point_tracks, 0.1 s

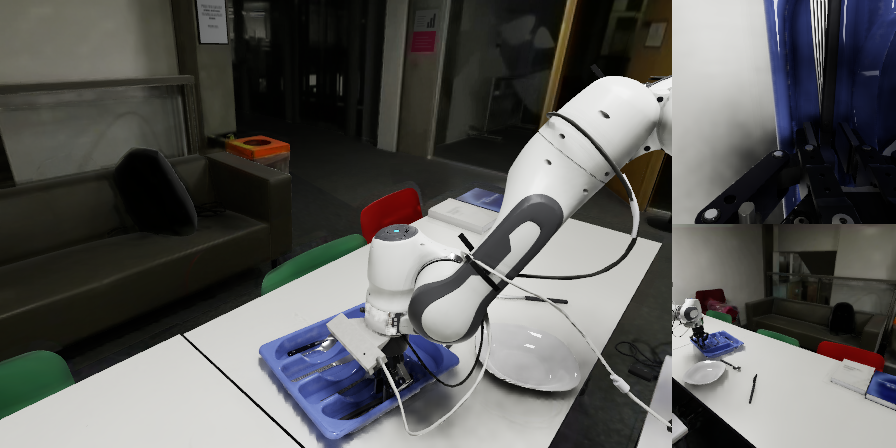R 93 325 822, -2 92 40, -52 -35 78, 21. Camera 668, 3 -91 -41
0: (387.7, 341.7, 0.774)
1: (390.2, 398.4, 0.806)
2: (377.4, 384.6, 0.838)

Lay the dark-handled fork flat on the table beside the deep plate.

0: (382.8, 348.5, 0.782)
1: (384.9, 404.1, 0.815)
2: (372.3, 390.2, 0.847)
